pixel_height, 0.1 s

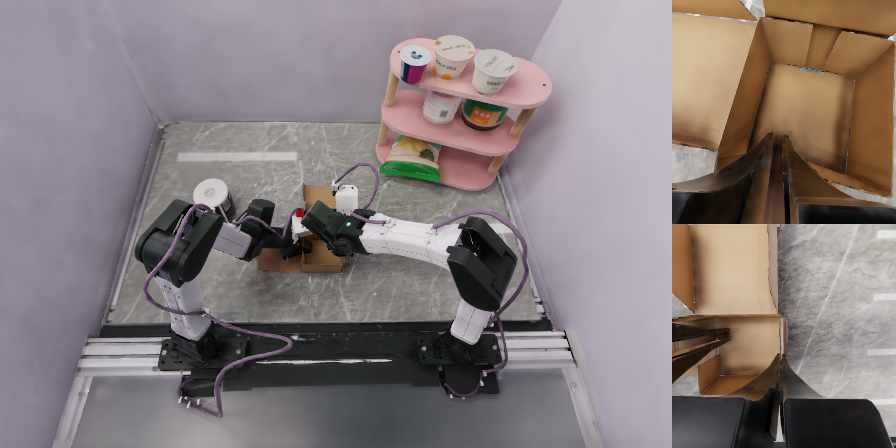R 37 842 460, 3 73 68, 100 -5 0, 1. L -51 928 471, 87 45 17, 20 0 -98, 12. Camera 949, 2 86 51, 100 -3 0

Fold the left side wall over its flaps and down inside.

R340236108499499499499 L307248013498496504501
